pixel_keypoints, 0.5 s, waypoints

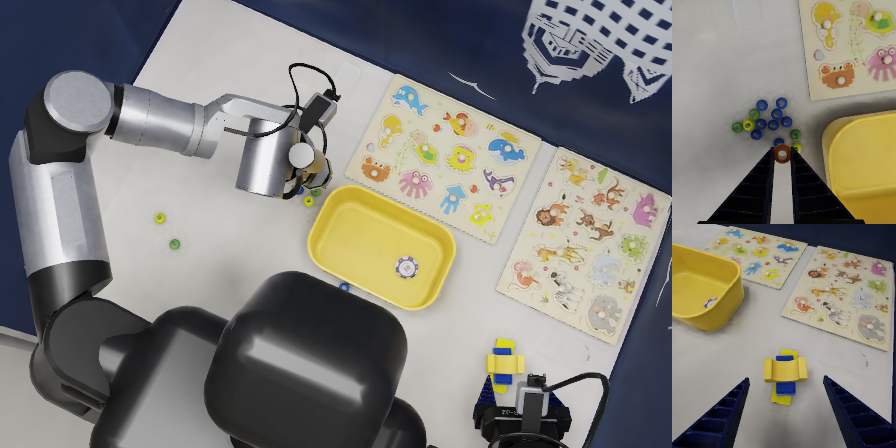R 279 247 1263, 3 -60 80, 100 3 -1, 76. L -49 -98 1360, 18 -3 98, 84 53 -13, 18. Camera 1397, 0 -25 -97

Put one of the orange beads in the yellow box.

R691828488646732489710735489 L485439490504449492493439490
